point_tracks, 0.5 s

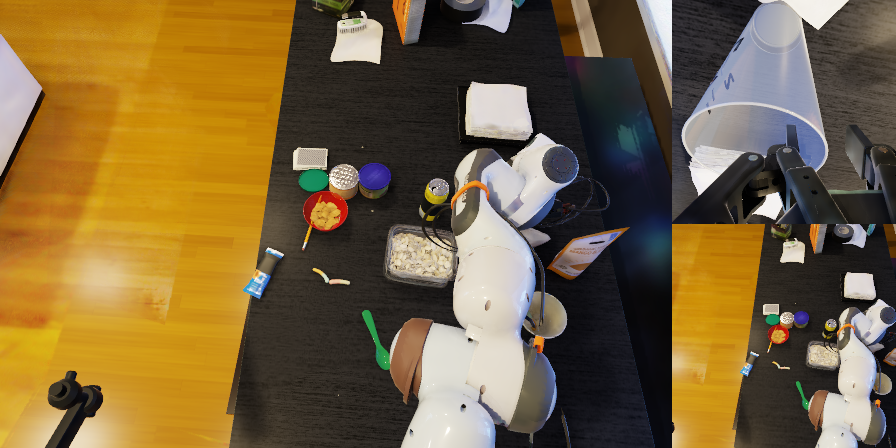R 410 -111 1154, 2 -1 100, -99 12 2, 40. Camera 1137, 0 -45 -89
0: (514.7, 176.1, 1.034)
1: (508.9, 179.1, 1.153)
2: (485.5, 181.9, 1.155)

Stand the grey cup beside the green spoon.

0: (515.8, 175.9, 1.034)
1: (509.6, 178.7, 1.154)
2: (486.1, 181.4, 1.155)
